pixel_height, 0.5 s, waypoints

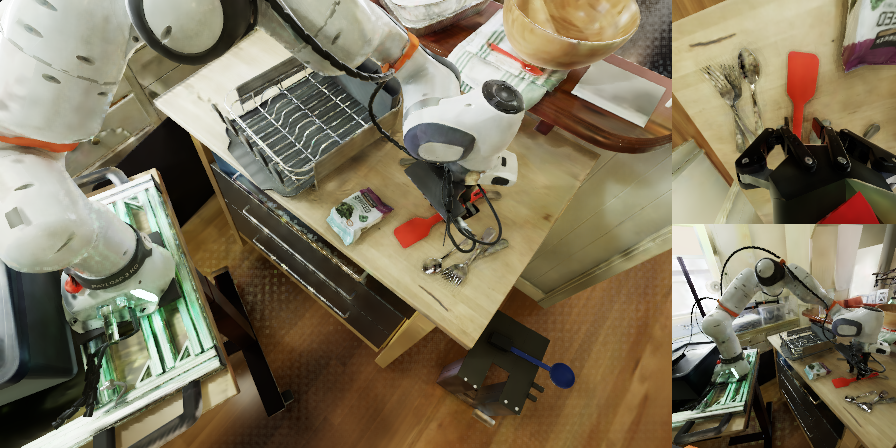R 244 732 412, -1 100 0, -52 0 86, 44. Camera 777, 0 89 46, 100 0 0

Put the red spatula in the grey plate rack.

R438219000500500499501
